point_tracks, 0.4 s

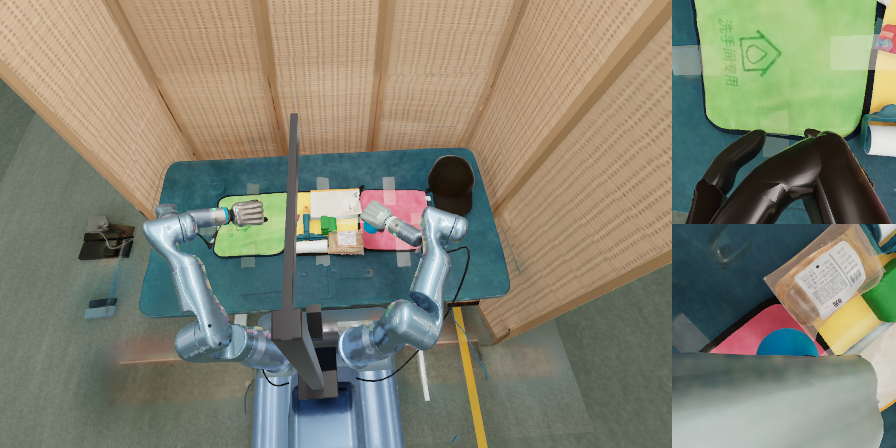R 137 4 1319, -4 48 88, -79 -55 27, 53, tips -14 94 118, -26 138 138, -35 86 99, -47 84 79, -64 80 72. L -297 -26 1251, -19 33 93, 98 3 19, 29, tips 26 95 108, 50 125 129, 46 83 83, 57 81 65, 70 83 52. Camera 1265, 0 -49 -87
0: (377.2, 208.2, 1.214)
1: (380.9, 230.4, 1.309)
2: (364.9, 219.6, 1.329)
3: (-0.014, 0.094, 0.118)
4: (-0.026, 0.138, 0.138)
5: (-0.035, 0.086, 0.099)
6: (-0.047, 0.084, 0.079)
7: (-0.064, 0.080, 0.072)
10: (251.0, 203.9, 1.140)
11: (259.3, 216.9, 1.256)
12: (245.0, 216.5, 1.247)
13: (0.026, 0.095, 0.108)
14: (0.050, 0.125, 0.129)
15: (0.046, 0.083, 0.083)
16: (0.057, 0.081, 0.065)
17: (0.070, 0.083, 0.052)

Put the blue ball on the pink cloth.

0: (356.2, 199.1, 1.252)
1: (360.0, 219.6, 1.351)
2: (347.0, 212.5, 1.364)
10: (251.0, 203.9, 1.140)
11: (260.3, 217.0, 1.256)
12: (244.1, 216.5, 1.246)
13: (0.026, 0.096, 0.108)
